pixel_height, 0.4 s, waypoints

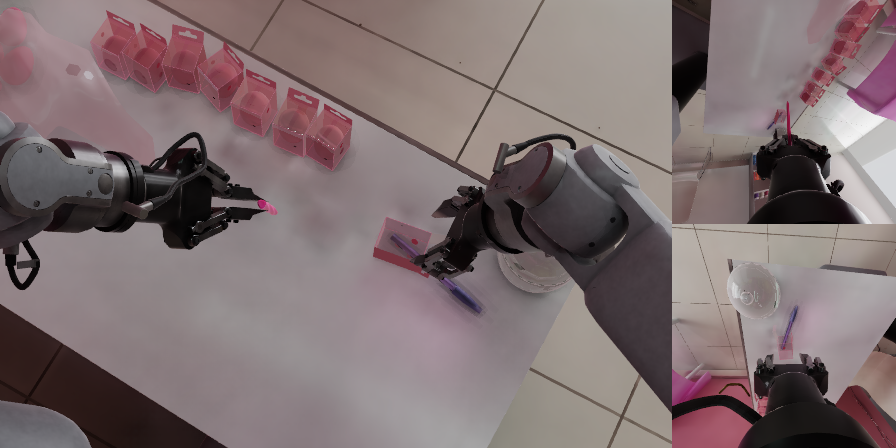R 106 1022 318, -37 91 18, -44 0 -90, 61. L -76 866 304, 62 76 20, 3 -28 96, 7. Camera 1112, 0 95 31, 100 0 0

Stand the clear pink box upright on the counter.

R425240068498493496499 L260206246500500500493
